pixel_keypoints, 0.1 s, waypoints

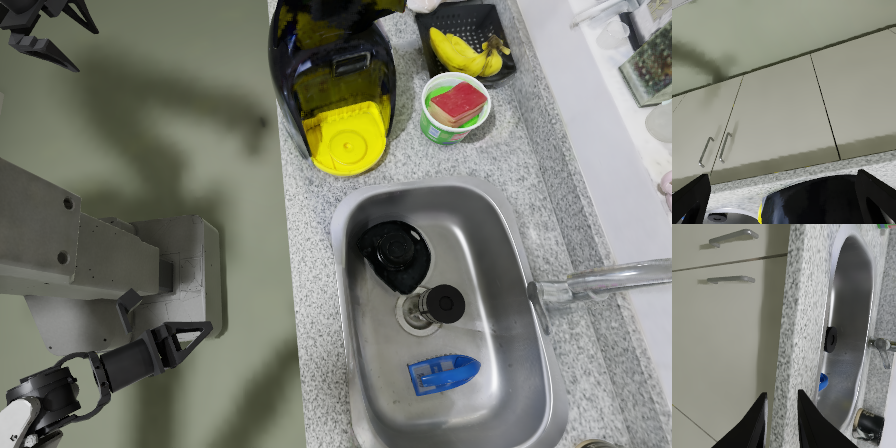R -227 182 564, 69 -22 69, 58 -39 -71, 19. L -471 -327 606, 25 33 91, 20 -94 28, 89. Base. Camera 840, 0 -29 -96

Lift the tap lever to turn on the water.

R290703482368651479372647491 L174149509260206506237276509 B500500501
